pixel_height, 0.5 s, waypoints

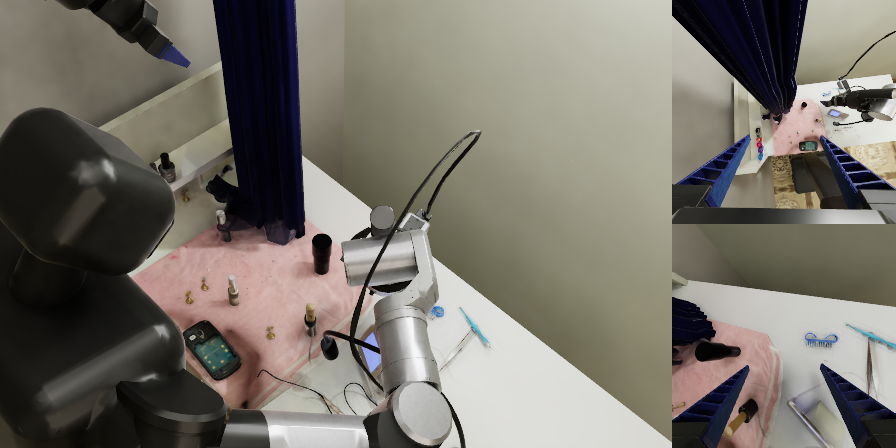R 92 1117 794, 9 84 53, 85 21 -48, 103. L -235 669 885, 47 81 35, 59 0 -81, 103. Camera 1208, 0 77 64, 100 0 0

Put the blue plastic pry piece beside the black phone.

R415297054488510483500
